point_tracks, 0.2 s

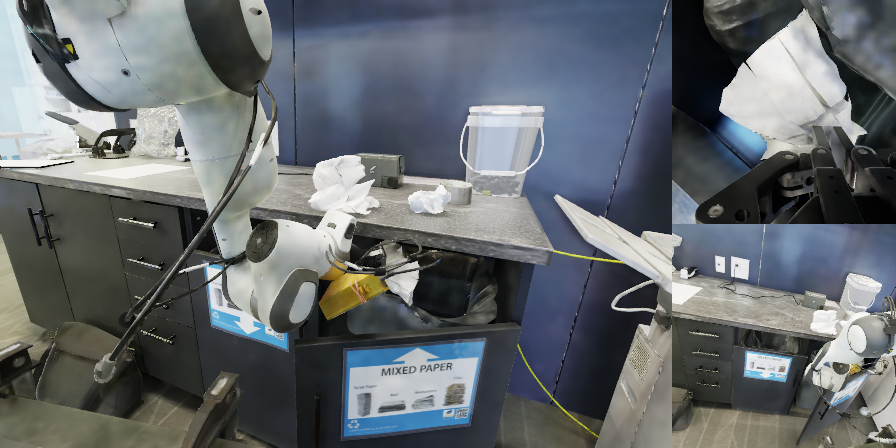R 99 104 763, 63 23 74, -73 51 46, 11. Camera 226, 2 -95 -32
0: (347.8, 261.3, 0.674)
1: (384.3, 266.0, 0.756)
2: (373.8, 271.9, 0.770)

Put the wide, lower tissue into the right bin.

0: (351.4, 261.8, 0.702)
1: (383.8, 262.6, 0.790)
2: (377.2, 266.2, 0.800)
